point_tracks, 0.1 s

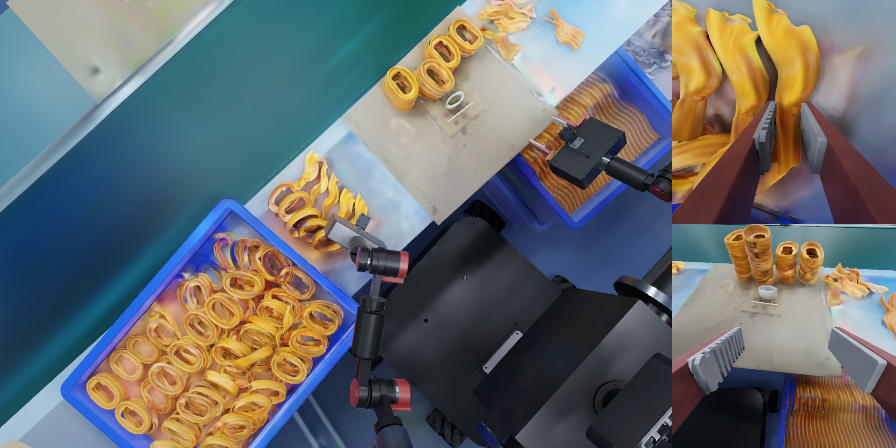R 481 -211 1404, -57 -49 66, 68 -74 3, 70. L 39 12 1504, -5 -20 98, 85 50 14, 18. Camera 1530, 0 -4 -100
0: (589.5, 154.1, 1.325)
1: (532.5, 146.6, 1.403)
2: (558.7, 117.9, 1.406)
10: (355.7, 239.8, 1.386)
11: (358.6, 232.6, 1.506)
12: (345.3, 224.8, 1.501)

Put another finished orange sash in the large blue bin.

0: (589.7, 153.3, 1.323)
1: (532.7, 145.8, 1.401)
2: (558.8, 117.1, 1.404)
10: (355.8, 239.8, 1.387)
11: (355.4, 230.7, 1.505)
12: (348.4, 226.7, 1.503)
